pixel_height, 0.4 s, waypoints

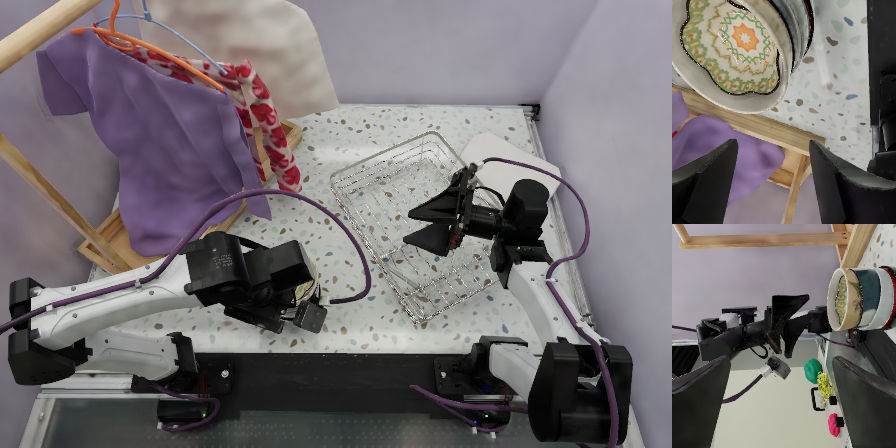R 139 688 382, -96 5 27, 4 100 -3, 86. L -141 752 284, 11 96 27, -32 29 -90, 60. Camera 952, 0 87 48, 100 0 0

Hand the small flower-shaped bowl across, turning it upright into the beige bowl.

R412224264500500500501 L250287211499500499501
